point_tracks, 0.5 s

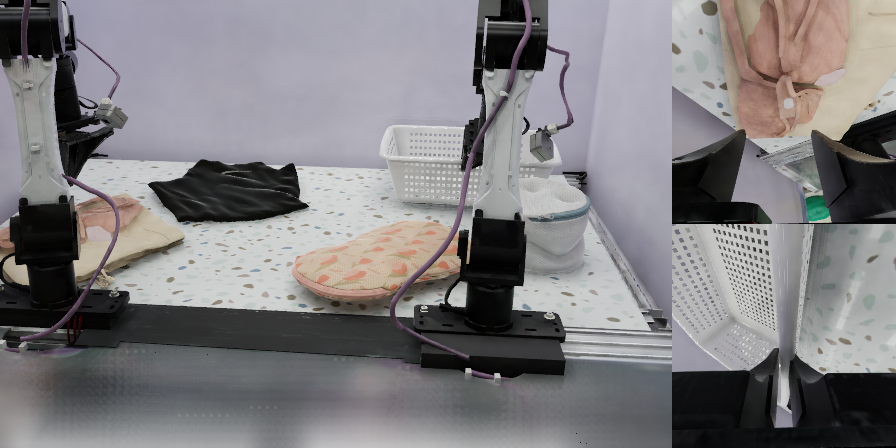R 253 -111 1480, 5 58 81, -11 81 -57, 11. L -476 -82 1331, 6 93 36, 83 15 -53, 72. Camera 547, 1 -93 -37
0: (474.7, 122.7, 1.382)
1: (469.1, 159.5, 1.489)
2: (468.8, 172.2, 1.471)
10: (43.7, 107.1, 1.287)
11: (75.2, 179.4, 1.306)
12: (40.8, 173.0, 1.356)

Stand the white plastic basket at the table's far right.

0: (475.4, 125.1, 1.385)
1: (470.6, 153.4, 1.502)
2: (469.8, 181.0, 1.465)
10: (43.7, 107.1, 1.287)
11: (75.4, 179.4, 1.306)
12: (40.6, 172.9, 1.356)
